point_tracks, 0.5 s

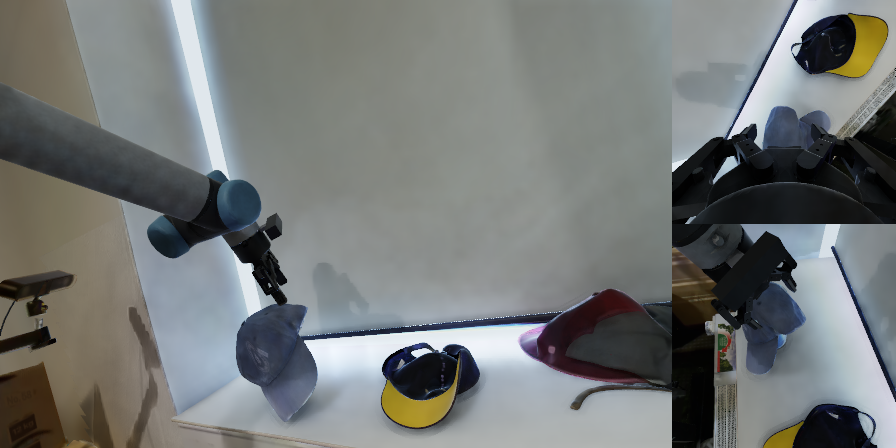R -122 153 793, 47 82 33, 14 30 -94, 85. Camera 364, -26 -97 2
0: (253.8, 249.3, 0.753)
1: (282.7, 280.5, 0.842)
2: (282.3, 302.8, 0.743)

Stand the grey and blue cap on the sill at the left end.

0: (270.2, 272.8, 0.778)
1: (296.5, 300.7, 0.867)
2: (297.8, 325.0, 0.768)
